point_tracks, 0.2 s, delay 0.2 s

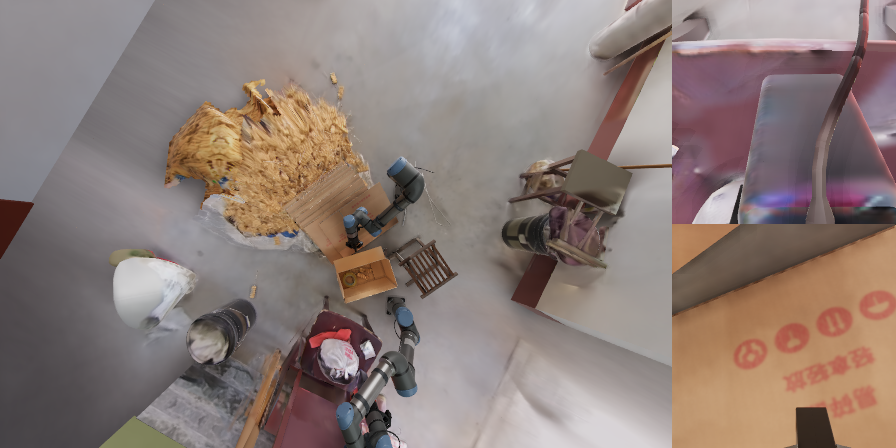R 146 192 1498, 21 70 68, 97 -5 -25, 0. L 151 893 1107, -13 -3 99, -55 83 -5, 47. Camera 1701, 0 -4 -100
0: (353.3, 239.4, 1.417)
1: (354.4, 250.0, 1.501)
2: (357.1, 249.9, 1.496)
10: (370.3, 407.9, 0.988)
11: (360.4, 393.0, 1.106)
12: (367.1, 382.2, 1.109)

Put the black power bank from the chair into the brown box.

0: (353.3, 239.4, 1.416)
1: (354.4, 250.0, 1.500)
2: (357.1, 250.0, 1.495)
10: (383.7, 398.6, 0.947)
11: (375.0, 384.1, 1.063)
12: (378.8, 380.5, 1.067)
